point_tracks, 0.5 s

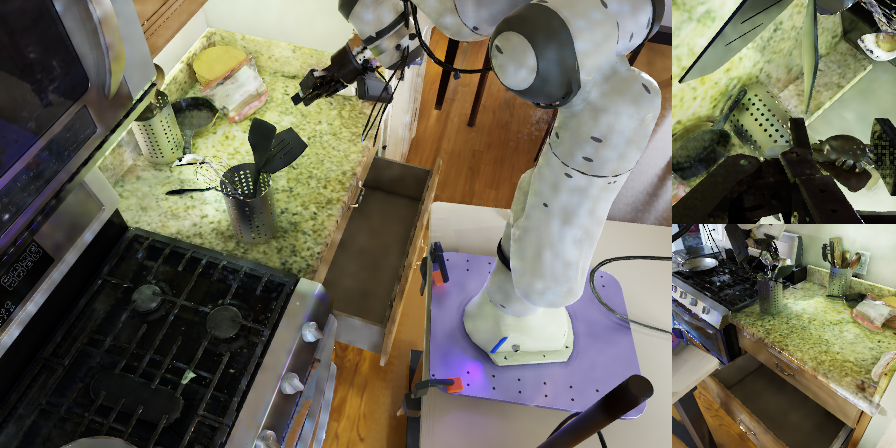R -75 -279 1142, -75 42 51, -50 13 -85, 37. Camera 1079, 0 -60 -80
0: (343.0, 68.9, 1.081)
1: (309.4, 100.7, 1.167)
2: (295.2, 98.7, 1.118)

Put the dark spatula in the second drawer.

0: (315.9, 94.9, 1.121)
1: (285.8, 123.3, 1.208)
2: (270.8, 122.4, 1.160)
